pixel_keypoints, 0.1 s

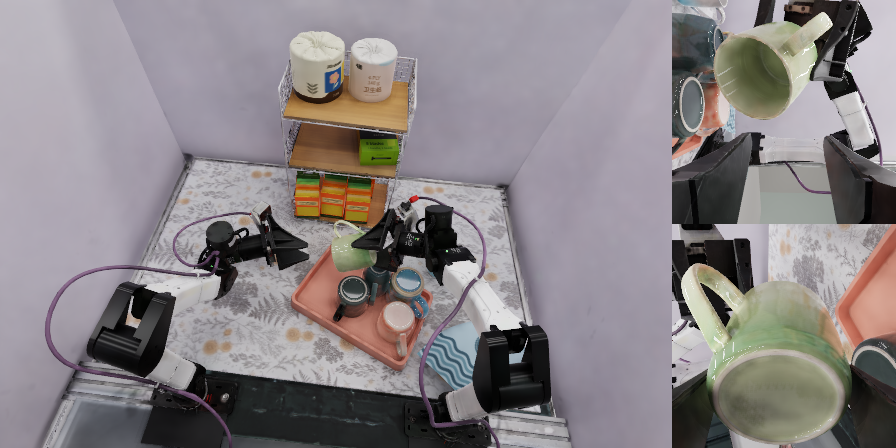R 67 65 869, -88 -11 47, 36 51 78, 85. L -79 60 856, 96 -21 18, 3 -57 -82, 53. Camera 968, 3 -56 -83

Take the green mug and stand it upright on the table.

R569561477521517458520547450 L417554500466526503468548497
